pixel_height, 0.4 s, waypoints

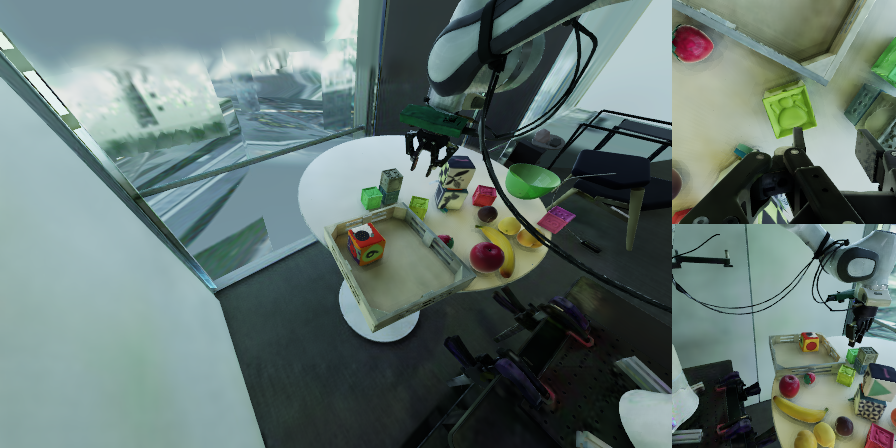R 244 343 549, -4 100 -1, -77 -3 64, 41. Camera 516, -1 72 69, 100 1 0

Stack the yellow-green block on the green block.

R423190097501463496539
